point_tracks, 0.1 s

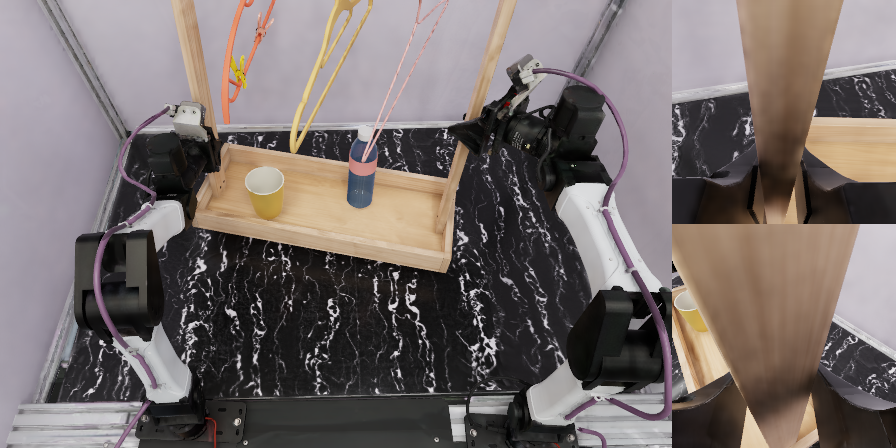R 227 -183 836, -74 -51 44, 68 -58 46, 45. L -267 -180 1018, 19 -73 65, 98 14 -12, 19. Camera 946, -1 -54 -84
0: (524.4, 151.0, 0.783)
1: (452.7, 130.4, 0.821)
2: (472.8, 112.9, 0.851)
10: (191.8, 178.2, 0.939)
11: (221.8, 142.3, 1.015)
12: (205.0, 140.2, 1.020)

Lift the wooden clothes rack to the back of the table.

0: (541.5, 127.1, 0.776)
1: (472.7, 102.6, 0.812)
2: (478.5, 95.4, 0.822)
10: (201.3, 175.5, 0.930)
11: (219.6, 131.7, 0.995)
12: (210.3, 131.0, 0.995)
